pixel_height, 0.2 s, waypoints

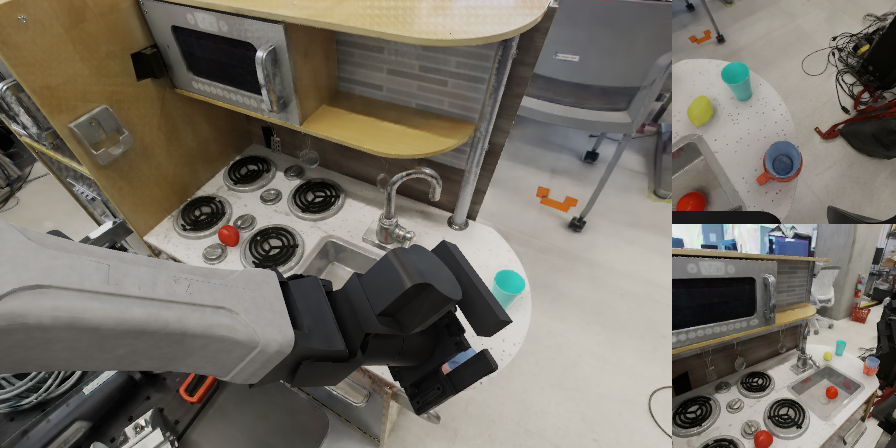R 87 469 169, 67 70 24, 34 0 -94, 74. Camera 603, -5 76 65, 100 7 0

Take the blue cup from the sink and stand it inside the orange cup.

done
